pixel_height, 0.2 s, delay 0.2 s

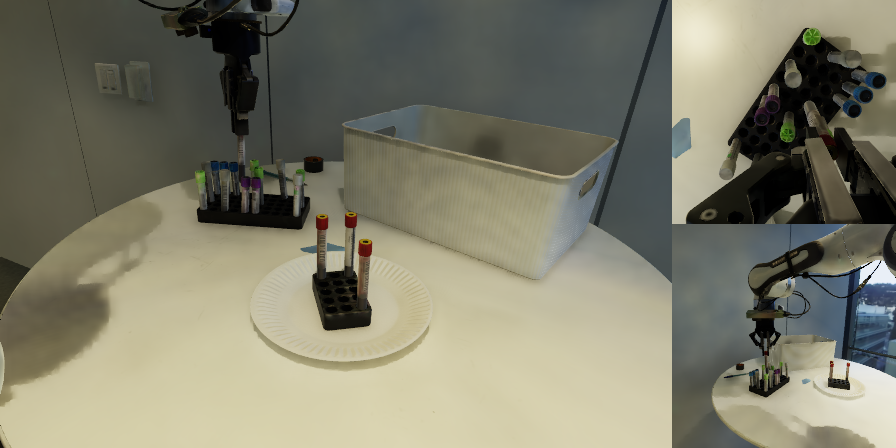R -157 190 758, -2 100 -6, -46 5 88, 16. Camera 346, 1 44 90, 100 -3 0

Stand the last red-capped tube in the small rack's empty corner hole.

R245098213498501500484
